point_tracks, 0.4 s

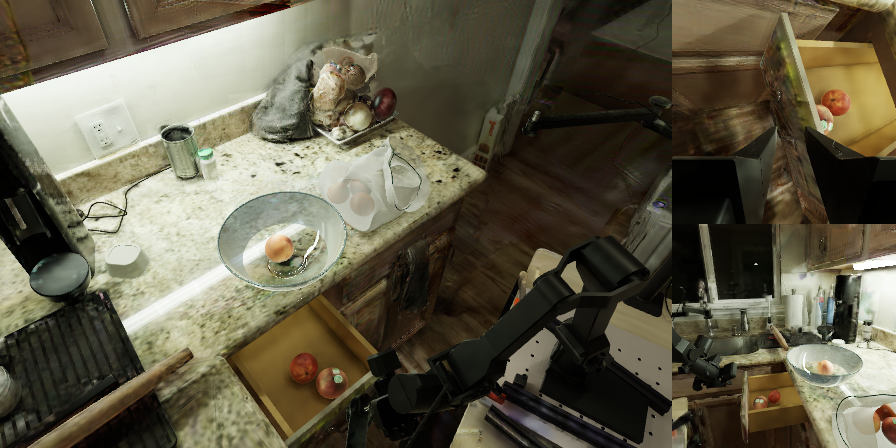R 71 353 827, -62 45 64, -34 -89 30, 26. Camera 825, 0 -69 -72
0: (419.9, 397.3, 0.750)
1: (377.6, 421.8, 0.820)
2: (368.8, 397.5, 0.834)

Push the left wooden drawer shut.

0: (425.9, 415.6, 0.805)
1: (379.6, 431.7, 0.874)
2: (369.0, 411.8, 0.872)
